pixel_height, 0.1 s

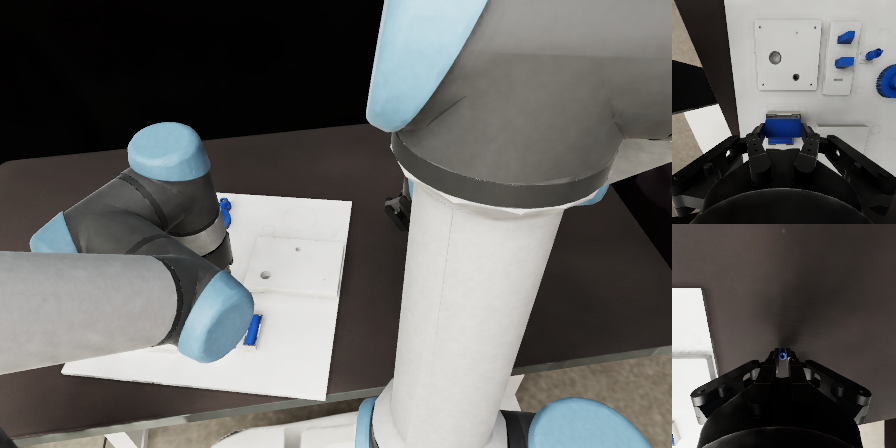R 126 671 583, 0 100 1, 99 0 -12, 11. L -184 640 434, 0 100 0, 11 0 99, 55. Camera 708, -2 74 68, 100 2 0

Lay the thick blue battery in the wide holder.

R422238037500500500489 L219307065500500500460
